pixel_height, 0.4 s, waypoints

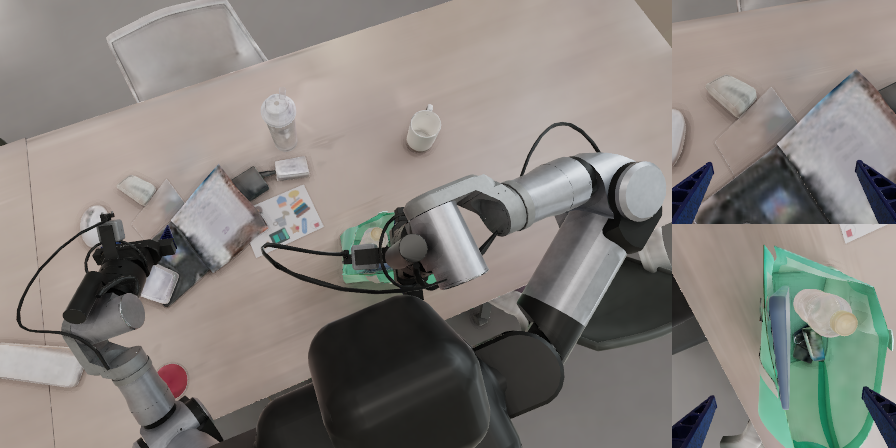R 123 779 160, -12 99 8, -8 -9 99, 103. L -448 901 251, -12 59 80, 99 1 15, 103. Camera 1119, 0 96 29, 100 0 0

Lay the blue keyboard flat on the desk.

R392265271506502500448
